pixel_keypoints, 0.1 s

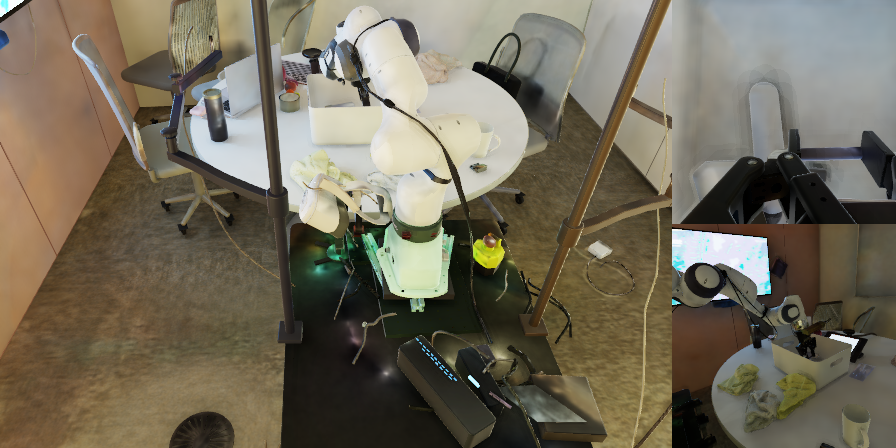R 118 -446 1895, 25 63 74, 12 73 -67, 49. Camera 955, 0 -76 -64

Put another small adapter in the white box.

R524306519531340510532348524
